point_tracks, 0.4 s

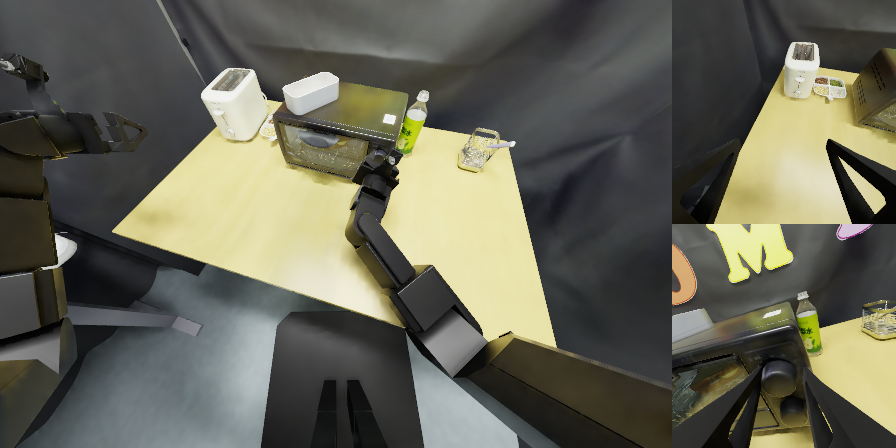R 122 -179 508, 29 -84 46, 92 38 11, 45. L -472 -202 407, 1 -50 86, 100 1 -1, 99. Base. Camera 500, 0 -50 -87
0: (371.9, 191.5, 0.453)
1: (370.3, 152.9, 0.505)
2: (391.6, 163.0, 0.512)
10: (42.2, 135.9, 0.303)
11: (145.2, 130.7, 0.406)
12: (90.6, 130.3, 0.407)
base: (0.000, 0.000, 0.000)

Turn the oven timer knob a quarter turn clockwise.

0: (371.0, 192.1, 0.455)
1: (366.4, 153.1, 0.509)
2: (392.6, 165.2, 0.517)
10: (42.3, 135.9, 0.303)
11: (145.4, 130.6, 0.406)
12: (90.7, 130.3, 0.408)
base: (0.000, 0.000, -0.001)
